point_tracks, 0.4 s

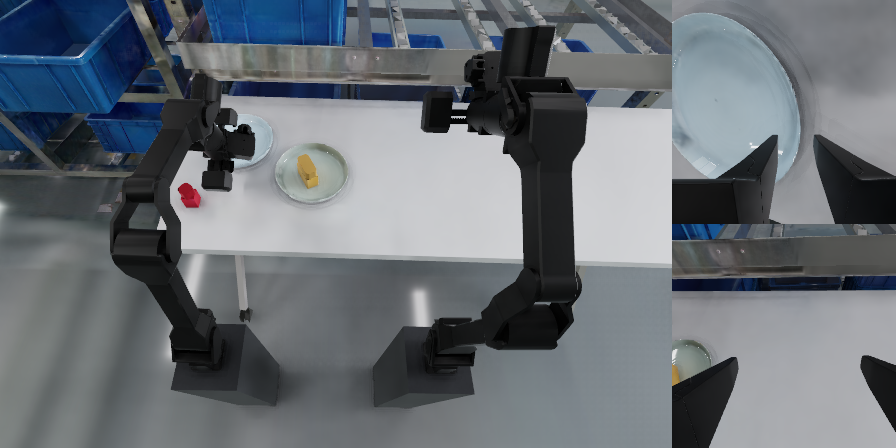R 229 -200 625, -3 -34 94, 100 0 4, 86. L -260 -156 854, 0 14 99, -4 99 -14, 24. Camera 718, 2 -50 -87
0: (495.7, 115.1, 0.513)
1: (435.2, 111.5, 0.623)
2: (494.0, 112.2, 0.627)
10: (211.8, 141.6, 0.735)
11: (228.5, 168.6, 0.851)
12: (229.9, 151.0, 0.857)

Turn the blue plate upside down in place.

0: (495.7, 115.1, 0.512)
1: (435.2, 111.5, 0.623)
2: (494.0, 112.2, 0.627)
10: (216.6, 147.9, 0.765)
11: (232.0, 173.2, 0.880)
12: (233.5, 156.0, 0.886)
